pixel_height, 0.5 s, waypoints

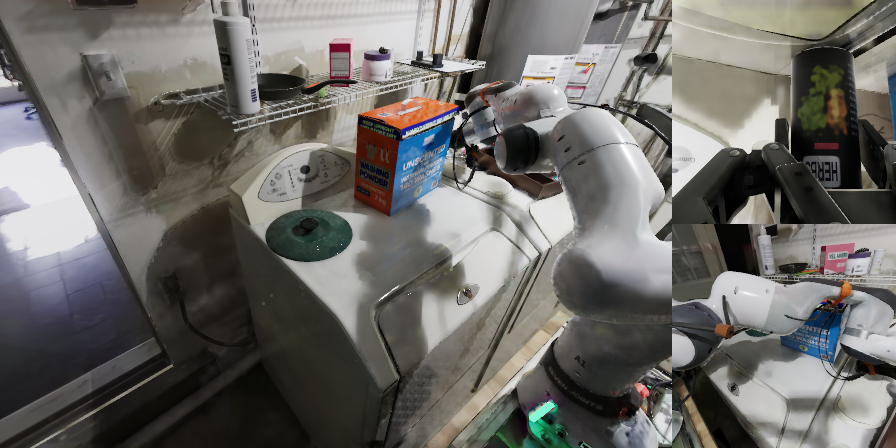R 342 502 1182, -74 56 38, -46 0 -89, 45. Camera 562, 1 58 81, 100 -1 0

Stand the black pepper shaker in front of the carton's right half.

R423153062500500500457
